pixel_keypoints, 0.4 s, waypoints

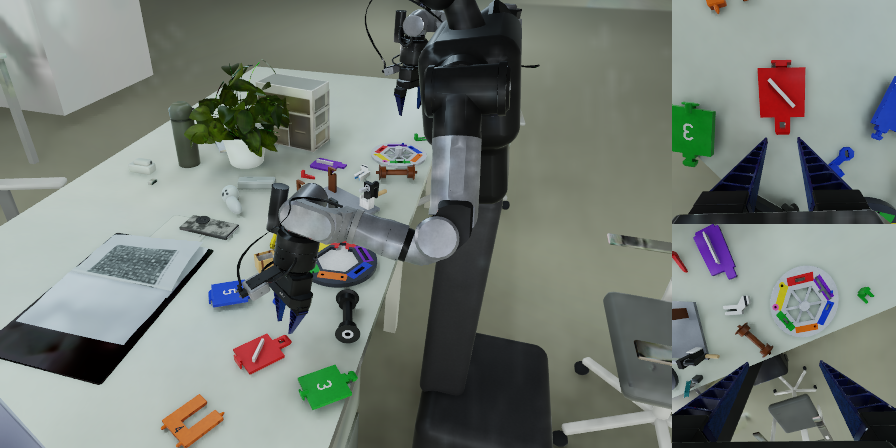R 254 -397 1757, -7 83 55, 67 -37 65, 103. L -111 217 1105, -21 89 40, -57 -44 69, 46. Camera 834, 0 -84 -54

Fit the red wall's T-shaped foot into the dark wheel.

R578278500562335500583323500 L456603513439658512454684513
